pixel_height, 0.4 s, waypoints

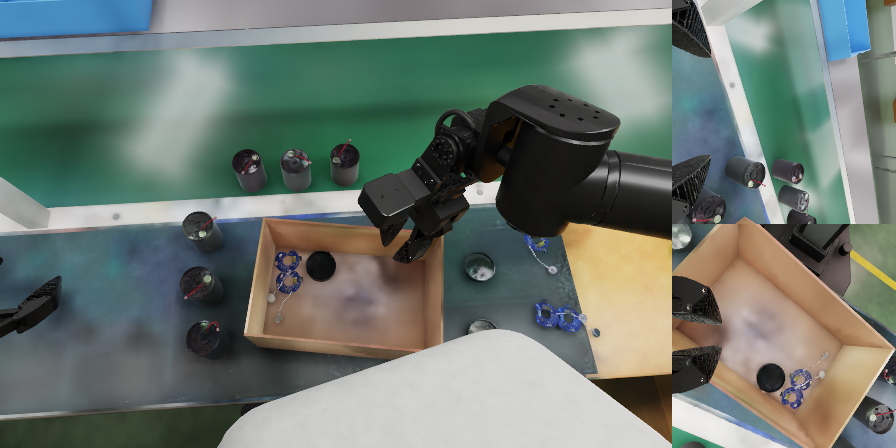R 89 666 229, -26 95 -17, -53 1 85, 21. L -448 643 194, 21 60 77, 96 2 -28, 92. Camera 861, 0 93 38, 100 0 0

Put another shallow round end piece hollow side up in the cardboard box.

R483241173516464483499
